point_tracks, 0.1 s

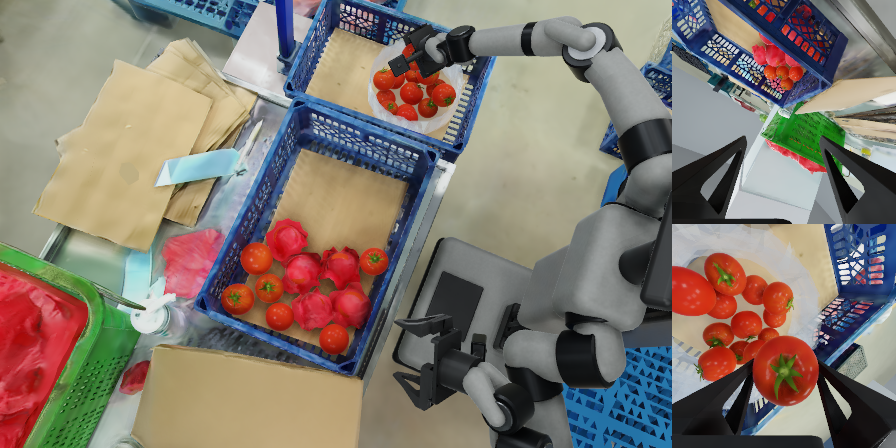R 207 -435 1397, -22 -9 97, -48 -85 -19, 70. L 106 204 873, -71 -14 69, -1 98 19, 89. Camera 1448, 0 -25 -97
0: (434.0, 46.1, 1.281)
1: (423.6, 72.4, 1.406)
2: (407.8, 40.5, 1.389)
10: (466.4, 373.7, 0.791)
11: (400.3, 380.5, 0.884)
12: (402.3, 317.6, 0.863)

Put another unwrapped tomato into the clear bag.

0: (428.3, 52.9, 1.323)
1: (418.6, 77.2, 1.448)
2: (403.8, 47.2, 1.431)
